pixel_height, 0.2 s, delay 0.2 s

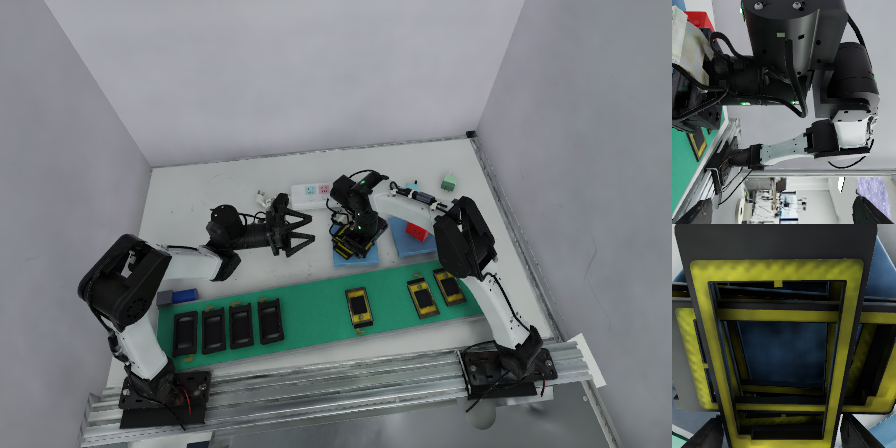R 58 916 523, 2 100 -2, 61 0 79, 68. L -86 751 473, 99 0 12, 0 -100 1, 82. Camera 967, -2 84 55, 100 3 0

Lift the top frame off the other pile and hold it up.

R365246051500500500474 L308230216500500500501
